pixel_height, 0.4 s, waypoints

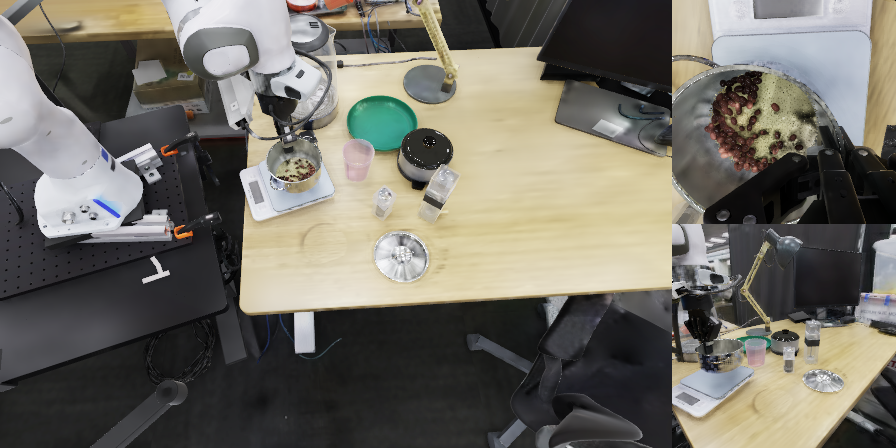R -108 660 528, 3 100 -9, -32 10 94, 6. Camera 760, 0 89 45, 100 0 0

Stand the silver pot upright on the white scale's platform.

R287146079500500500494
